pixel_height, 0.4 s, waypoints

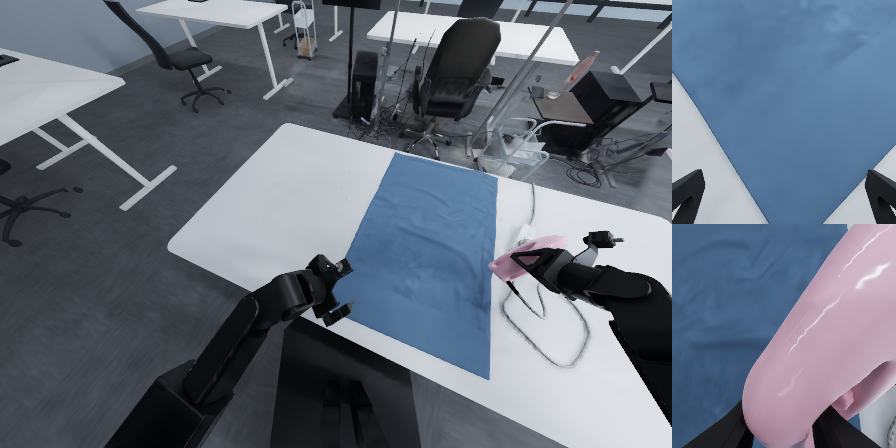R 446 444 156, -10 77 63, 79 44 -42, 33. L 6 493 111, 60 75 29, 45 -2 -89, 100. Base. Camera 590, -1 86 51, 100 1 0

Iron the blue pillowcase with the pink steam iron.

R545264149505500487467 L341283108503500498501 B500500500
